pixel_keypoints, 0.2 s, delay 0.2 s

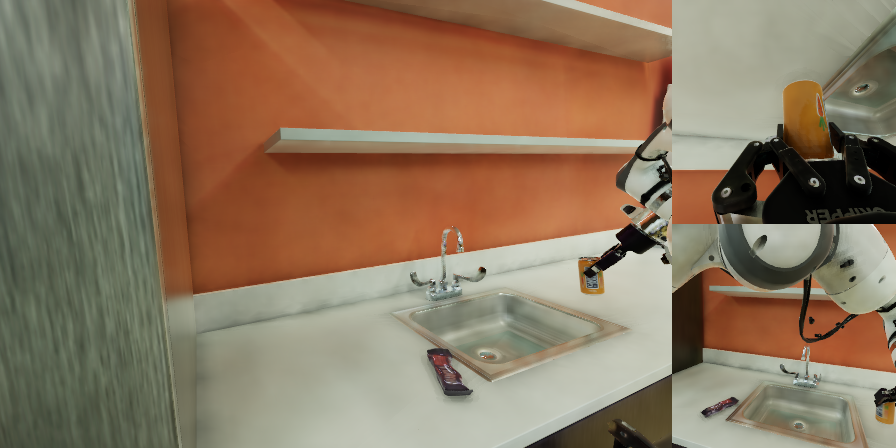R 739 139 951, -43 71 56, -71 11 -69, 57. Camera 398, -3 -99 -14

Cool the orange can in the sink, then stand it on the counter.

R795546520755577511752582542
